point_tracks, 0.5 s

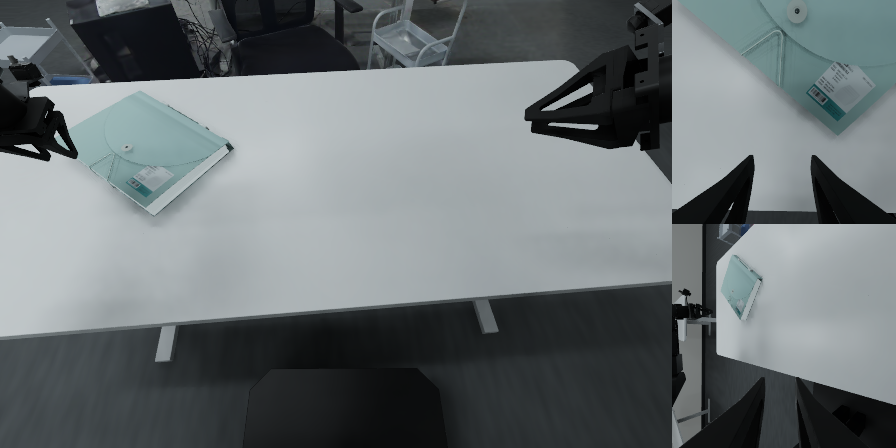R 228 -118 333, -68 1 74, 70 31 64, 23. L -485 -123 520, 0 42 91, 99 -10 5, 44. Base. Camera 547, 0 -50 -86
0: (713.9, 79.1, 0.245)
1: (535.4, 107.5, 0.319)
2: (545.6, 128.3, 0.347)
10: (-15.8, 98.0, 0.411)
11: (76.5, 151.6, 0.522)
12: (38.5, 154.8, 0.519)
base: (0.000, 0.000, 0.000)

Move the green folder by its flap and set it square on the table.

0: (714.0, 79.1, 0.244)
1: (535.4, 107.3, 0.319)
2: (545.7, 128.4, 0.347)
10: (-15.8, 97.9, 0.411)
11: (76.4, 151.6, 0.522)
12: (38.5, 154.7, 0.519)
base: (0.025, 0.000, -0.001)
